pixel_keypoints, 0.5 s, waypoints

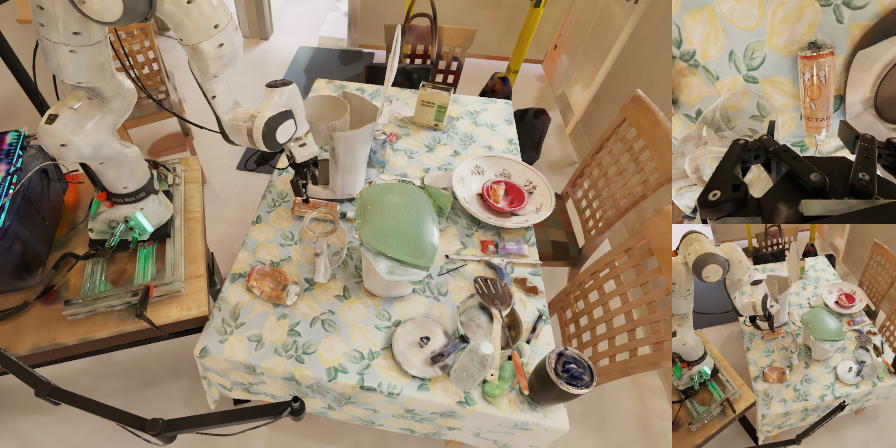R -75 -93 1126, 17 70 70, 31 -71 64, 77. Camera 932, 1 -64 -77

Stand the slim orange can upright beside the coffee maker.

R472417529475475540482444530
